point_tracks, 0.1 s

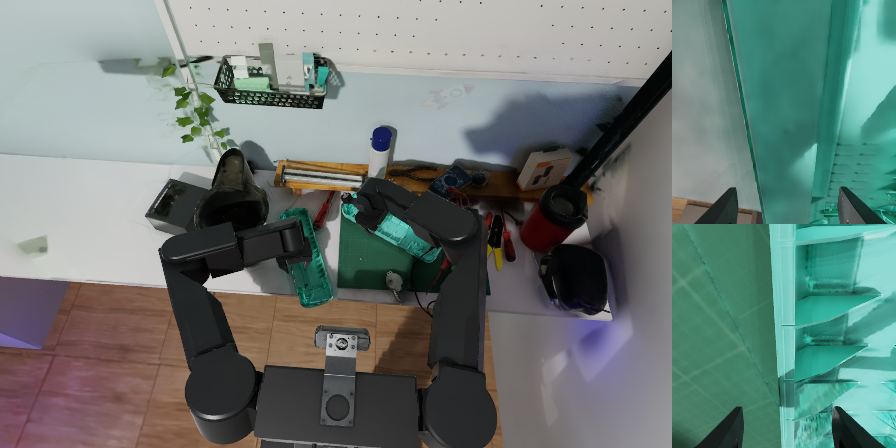R 118 9 1263, 13 57 81, 56 -72 42, 44. L -118 129 1213, 5 68 73, 97 -21 14, 49. Camera 1149, 0 -50 -86
0: (371.8, 203.1, 1.166)
1: (368.7, 234.6, 1.250)
2: (379.6, 219.6, 1.277)
10: (291.1, 241.2, 1.126)
11: (307.7, 264.9, 1.218)
12: (284.7, 270.1, 1.209)

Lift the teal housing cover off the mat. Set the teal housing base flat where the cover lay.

0: (371.6, 206.9, 1.180)
1: (368.6, 238.0, 1.262)
2: (379.3, 223.2, 1.290)
10: (291.0, 243.9, 1.134)
11: (307.9, 267.2, 1.226)
12: (284.9, 272.8, 1.217)
